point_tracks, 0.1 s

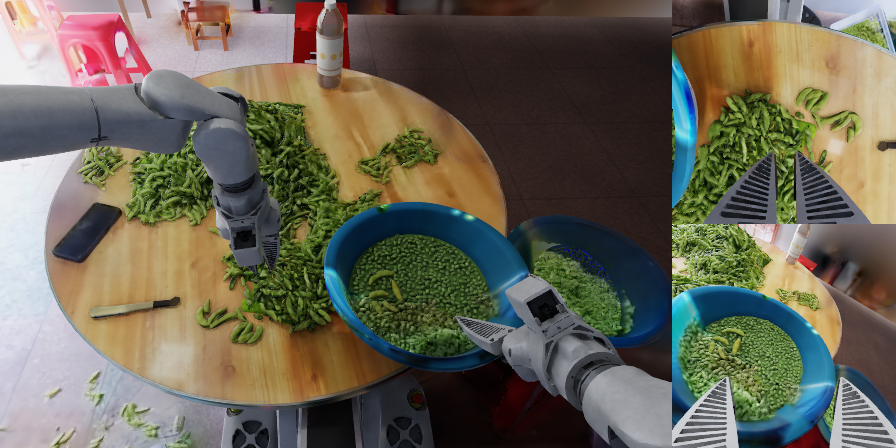R 253 122 676, -6 -17 98, 86 -51 -3, 119. L -139 76 814, 1 59 81, -99 14 -9, 21. Camera 825, 3 -63 -77
0: (537.4, 334.1, 0.558)
1: (459.0, 323.9, 0.678)
2: (536.2, 279.7, 0.674)
10: (251.2, 227.5, 0.716)
11: (251.5, 265.9, 0.812)
12: (273.0, 262.7, 0.815)

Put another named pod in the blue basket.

10: (235.6, 233.7, 0.732)
11: (236.1, 271.9, 0.825)
12: (258.2, 269.3, 0.829)
